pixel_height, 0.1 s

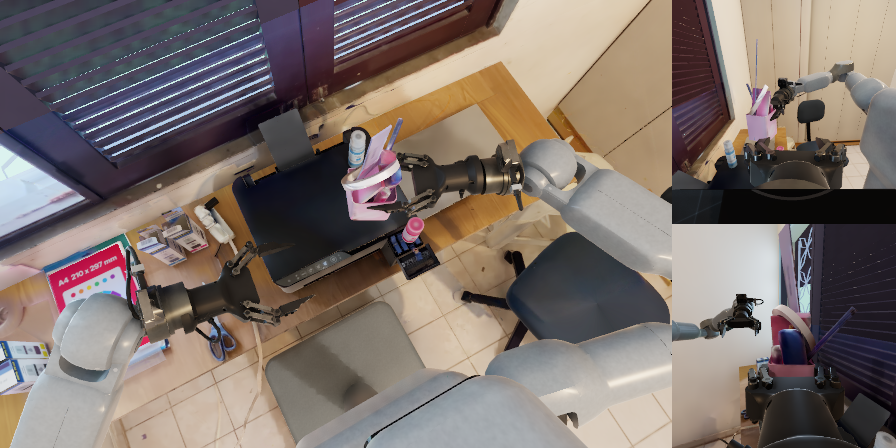R 60 685 280, -99 9 -11, -11 -2 99, 67. L -56 653 128, 88 31 37, 38 0 -92, 89. Camera 1140, 0 95 30, 100 0 0

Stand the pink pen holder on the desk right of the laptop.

R389156450501519503459 L301270487500500500501
